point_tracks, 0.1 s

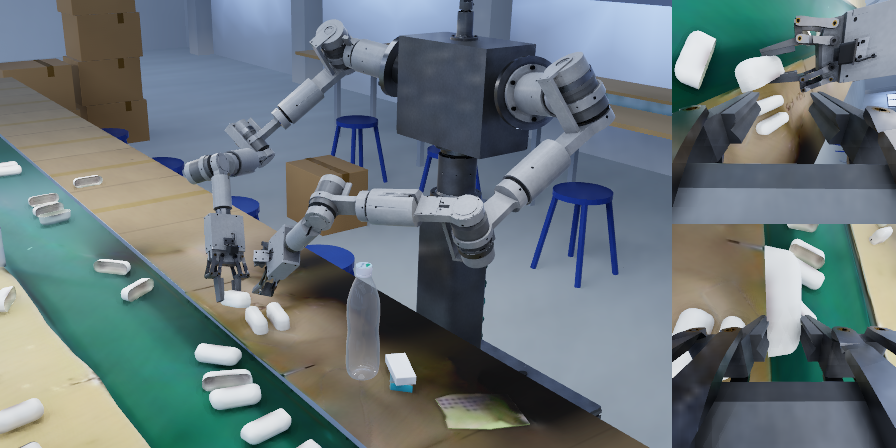R -260 175 1919, 10 95 -30, -83 -8 -55, 31. L -182 124 1865, -43 39 81, 1 -90 44, 55. Camera 926, 0 -94 -34
0: (225.4, 248.7, 1.955)
1: (238.0, 296.5, 1.933)
2: (219.0, 295.9, 1.906)
10: (277.6, 258.6, 1.767)
11: (259.6, 262.3, 1.882)
12: (257.7, 291.9, 1.848)

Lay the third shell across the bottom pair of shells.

0: (226.6, 246.1, 1.966)
1: (239.4, 292.8, 1.937)
2: (226.2, 290.0, 1.902)
10: (277.7, 259.6, 1.766)
11: (259.6, 263.5, 1.880)
12: (257.9, 293.5, 1.846)
